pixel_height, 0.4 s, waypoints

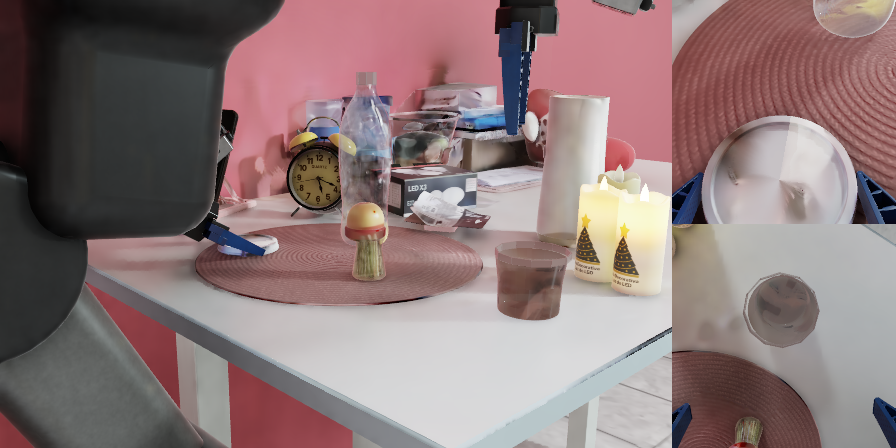R 180 66 729, -1 100 0, -31 0 -95, 100. L -130 258 955, 72 52 45, 53 0 -85, 83. Camera 270, 0 24 97, 100 0 0

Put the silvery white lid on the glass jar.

R516116204500500500501 L242244012500501500485
